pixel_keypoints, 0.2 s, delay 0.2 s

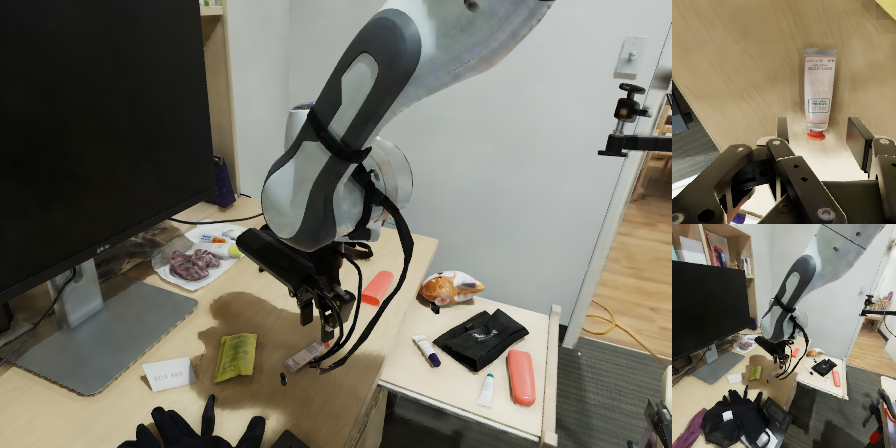R -30 160 720, -3 89 45, -67 -35 66, 46. Camera 536, 5 -89 -46

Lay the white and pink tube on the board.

R480589531493698529465664530
